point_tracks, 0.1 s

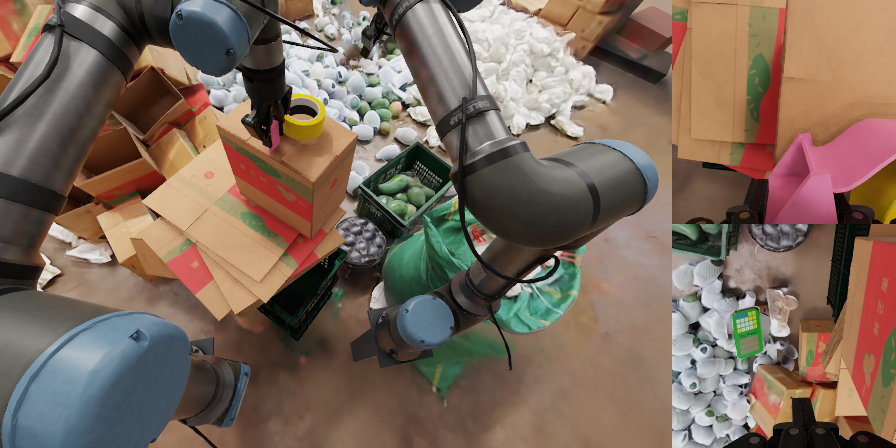R 74 -432 702, -34 29 89, -54 71 -44, 0. L -140 -195 622, -9 48 88, 47 -75 46, 40. Camera 1569, 9 -48 -87
0: (390.3, 4.4, 0.595)
1: (367.6, 50.2, 0.707)
2: (363.6, 53.7, 0.698)
10: (265.8, 87.5, 0.517)
11: (280.4, 128.2, 0.636)
12: (265.0, 144.6, 0.609)

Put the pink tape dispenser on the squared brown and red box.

0: (390.4, 4.4, 0.595)
1: (367.7, 50.1, 0.707)
2: (363.8, 53.7, 0.698)
10: (266.1, 90.1, 0.522)
11: (275.6, 135.3, 0.632)
12: (270.5, 140.8, 0.622)
